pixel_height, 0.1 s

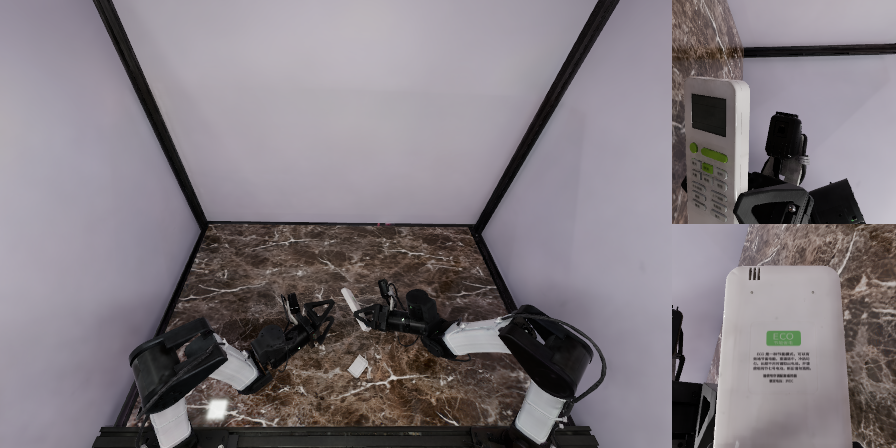R 96 787 388, -89 34 31, 43 85 30, 55. L 3 729 368, 76 -1 65, -1 -100 0, 94. Camera 874, 2 72 69, 100 -3 0

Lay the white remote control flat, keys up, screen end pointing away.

R360309140468493545489 L330312146500500500501
